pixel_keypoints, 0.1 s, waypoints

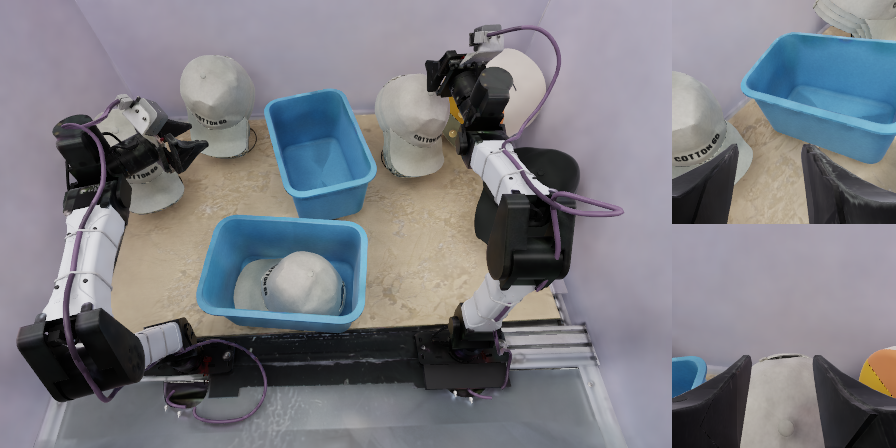R 228 -354 819, -24 -90 36, 96 -17 23, 46. L -279 -176 738, 70 -58 41, 68 72 -15, 46. Camera 893, -1 -50 -87

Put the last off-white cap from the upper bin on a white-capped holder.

R623323501592260501616257499 L321450527388434526371396536
